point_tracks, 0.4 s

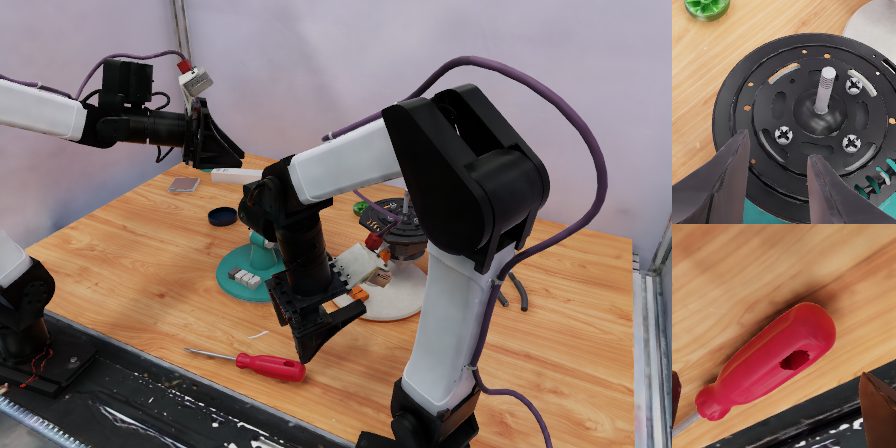R -53 159 729, 14 77 62, 43 51 -74, 75. L -178 -120 895, 93 5 36, 29 49 -82, 25. Camera 585, 1 -85 -52
0: (281.9, 275.5, 0.654)
1: (286.7, 313.7, 0.764)
2: (312.0, 358.7, 0.693)
10: (162.9, 148.7, 0.851)
11: (236.5, 160.7, 0.876)
12: (233.2, 151.1, 0.913)

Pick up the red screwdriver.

0: (268.8, 272.5, 0.652)
1: (271.7, 317.1, 0.756)
2: (291.4, 362.0, 0.682)
10: (162.9, 147.9, 0.851)
11: (236.5, 159.3, 0.877)
12: (233.2, 149.7, 0.913)
